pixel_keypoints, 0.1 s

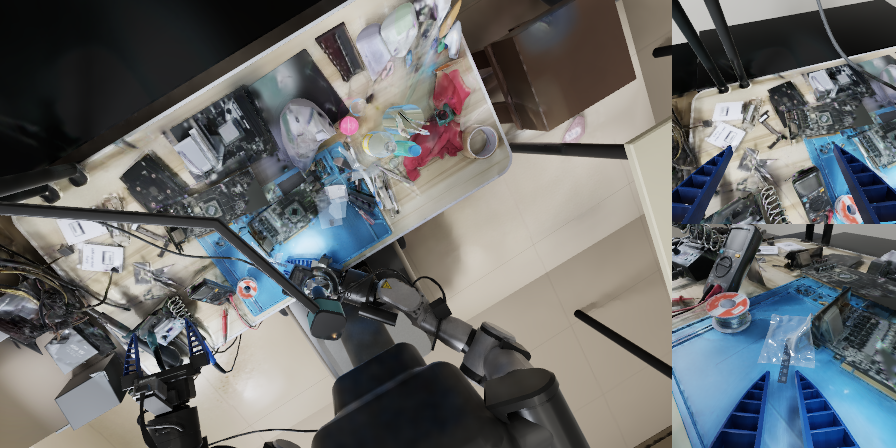R -129 119 1055, -95 -25 20, 20 -95 -22, 25. L -353 220 779, -28 -90 32, 96 -27 7, 102. Camera 1003, 15 26 -95

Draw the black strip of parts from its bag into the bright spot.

R494581502452572500455554502
